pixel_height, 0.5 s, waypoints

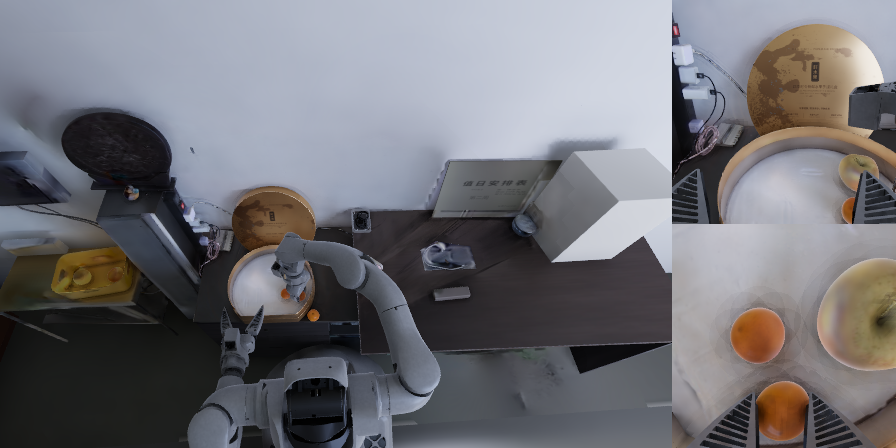R -153 1412 553, 0 100 0, 45 0 89, 38. L -326 1236 430, -6 36 93, 100 2 6, 119. Camera 1457, 0 84 54, 100 0 0

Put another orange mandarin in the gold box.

R300296038500500500523
